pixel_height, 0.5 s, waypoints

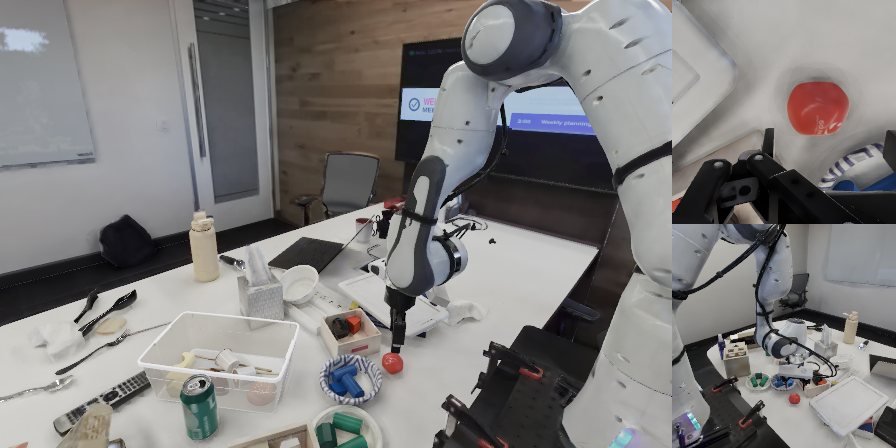R 165 565 693, 0 100 0, -12 0 -99, 78. Camera 657, 1 35 94, 100 -3 0

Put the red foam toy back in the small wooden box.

R394359034500500500499
